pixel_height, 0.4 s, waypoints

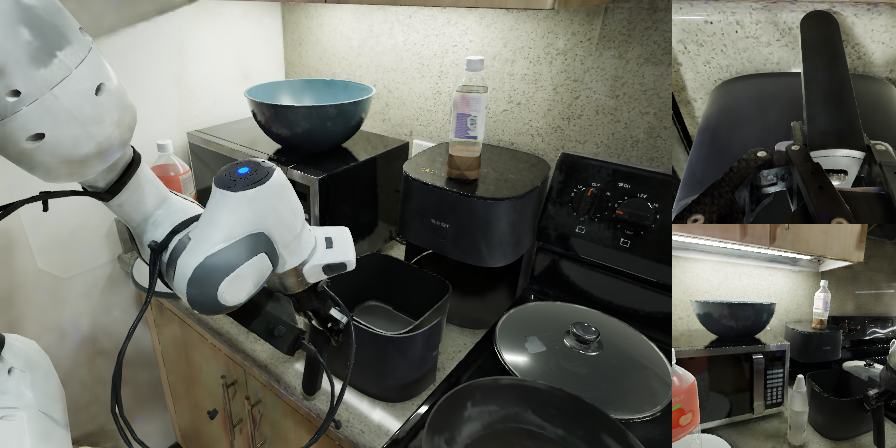R -13 499 579, 26 92 29, -75 1 66, 34. Camera 618, 0 46 89, 100 0 0

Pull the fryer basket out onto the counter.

R329323139500500501531
